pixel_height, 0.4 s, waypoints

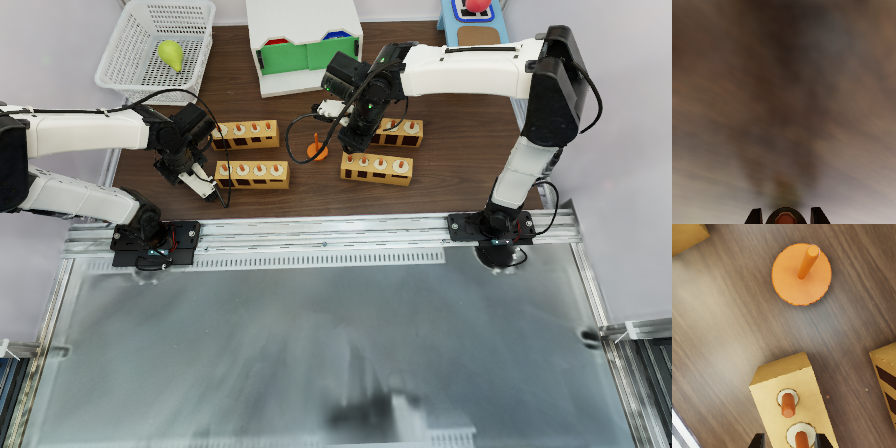R 33 635 467, -22 97 10, 45 1 89, 23. L -387 727 451, -27 93 25, -70 -1 -72, 23. Camera 746, 0 92 39, 100 0 0

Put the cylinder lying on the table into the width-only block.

R351146110500500500501 L186171027500500500477
